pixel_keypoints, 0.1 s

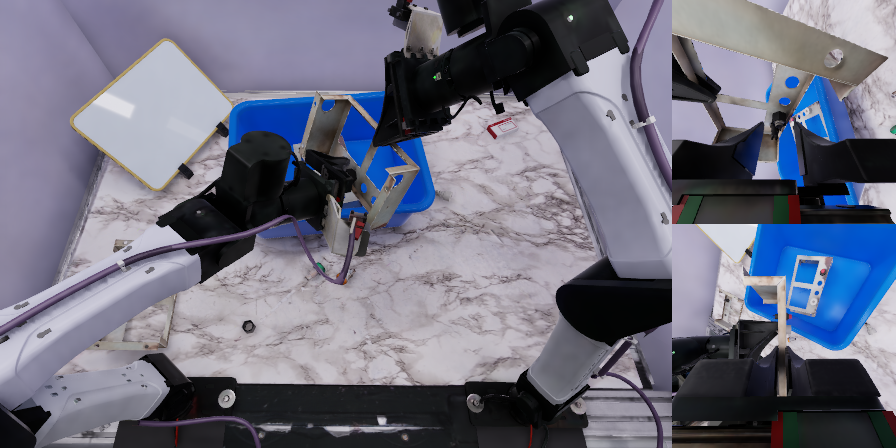R 68 -128 520, -56 2 83, 81 -20 55, 11. L 10 -72 587, 80 -21 56, -15 84 53, 50. Camera 715, 1 -47 -89

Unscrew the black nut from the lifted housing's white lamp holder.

R617330500543367506553365494 L440451500505445482508421519
